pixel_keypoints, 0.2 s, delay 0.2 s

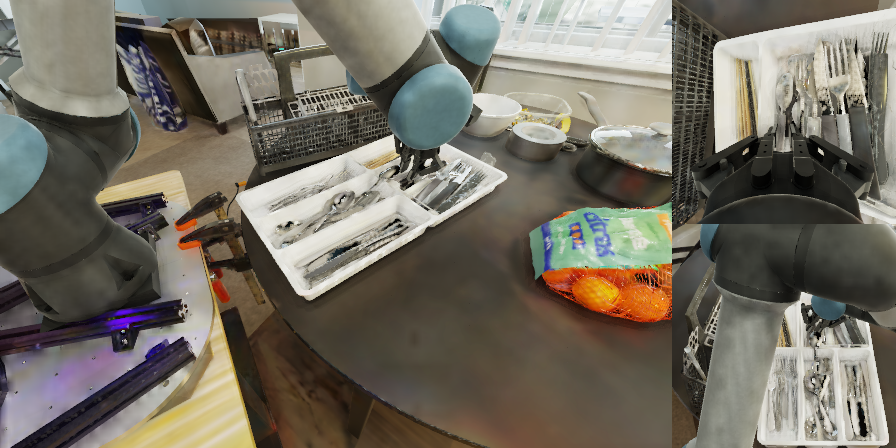R 163 -123 605, -3 44 90, 59 73 -34, 18. Camera 382, -3 -71 -70

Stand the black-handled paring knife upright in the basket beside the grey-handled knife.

R597328423573388441587408434
